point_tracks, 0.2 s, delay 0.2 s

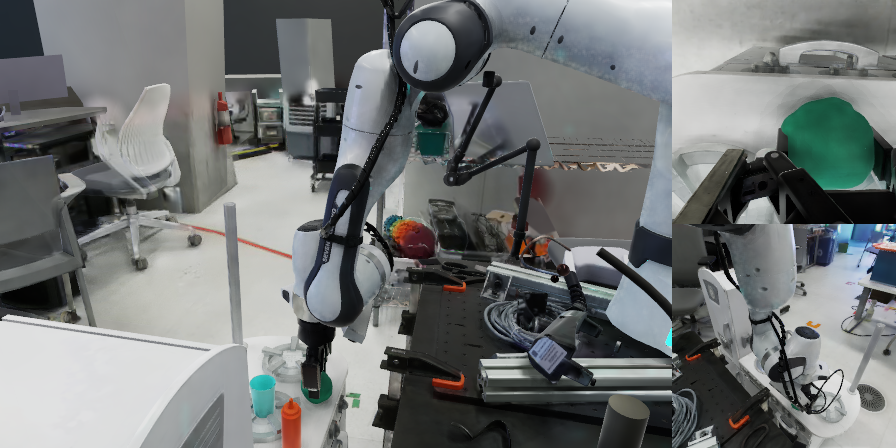R -37 321 1008, 0 94 35, -18 35 -92, 57. Camera 688, 0 -93 -36
0: (316.9, 332.8, 0.965)
1: (321.6, 372.3, 1.043)
2: (313.5, 396.9, 0.972)

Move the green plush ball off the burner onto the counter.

0: (316.5, 332.0, 0.964)
1: (322.6, 367.1, 1.056)
2: (311.6, 401.7, 0.957)
